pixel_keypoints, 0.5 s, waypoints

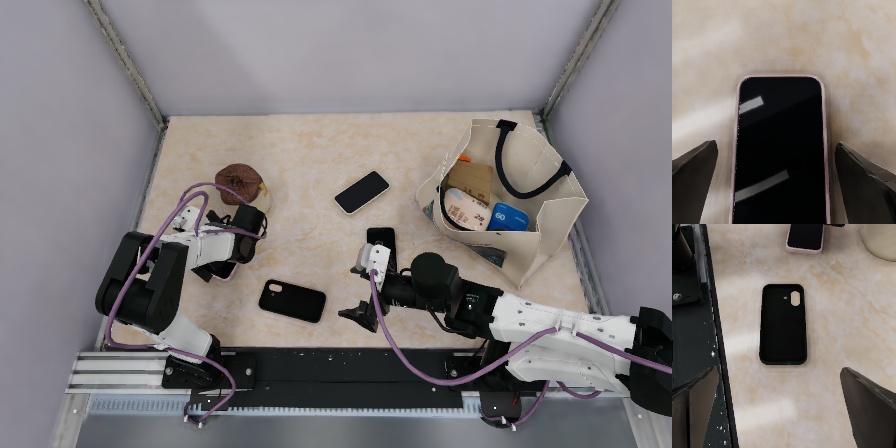R 26 130 816, -92 -8 38, 26 -84 47, 86. L -326 68 1022, -79 -5 61, 40 -79 46, 86. Camera 955, -4 -49 -87

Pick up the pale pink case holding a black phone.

R574612499506638500520563500 L402557520383522520358578519
